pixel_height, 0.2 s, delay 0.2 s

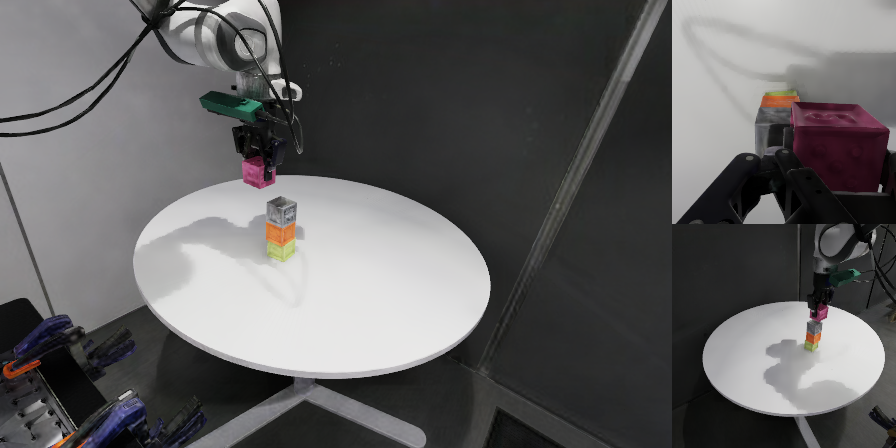R -146 284 751, 1 100 3, -84 -1 54, 48. Camera 522, 5 47 88, 99 -11 0

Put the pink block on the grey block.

R283188200496498501460
